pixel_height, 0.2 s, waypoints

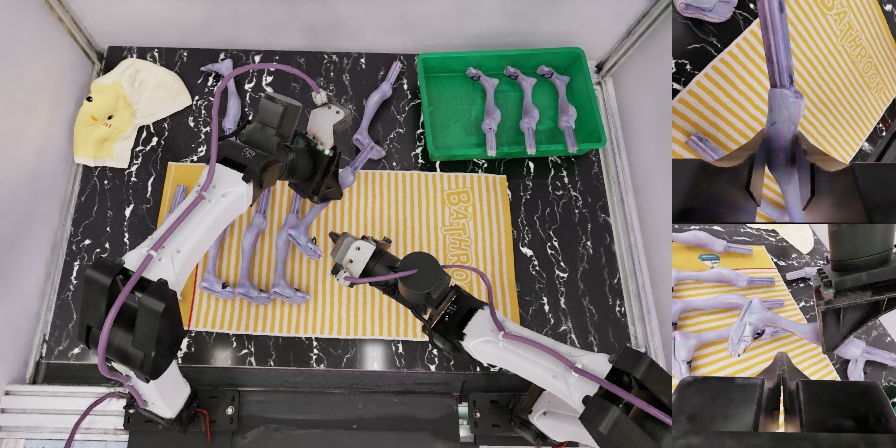R 4 752 220, -80 19 58, 48 -38 79, 0. L 1 780 319, 69 69 22, 62 -41 -67, 27. Camera 911, 1 95 31, 100 -1 0

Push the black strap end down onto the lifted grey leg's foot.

R332235156500499500500 L333188131500500500473
